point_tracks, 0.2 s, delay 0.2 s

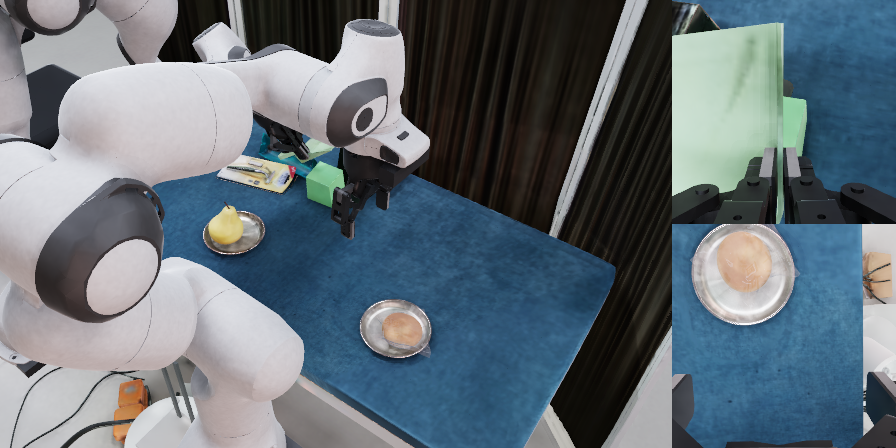R 48 -8 1042, 0 75 67, -63 51 -58, 85. L -76 -163 1425, 54 65 54, -36 76 -55, 4. Camera 1016, 0 -72 -69
0: (368.1, 159.0, 0.962)
1: (384.5, 202.9, 1.072)
2: (345.4, 235.8, 1.011)
10: (270.0, 111.3, 1.361)
11: (299.9, 154.9, 1.419)
12: (304.0, 147.5, 1.432)

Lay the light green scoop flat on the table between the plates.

10: (269.6, 111.5, 1.356)
11: (299.7, 154.7, 1.416)
12: (303.2, 148.3, 1.427)
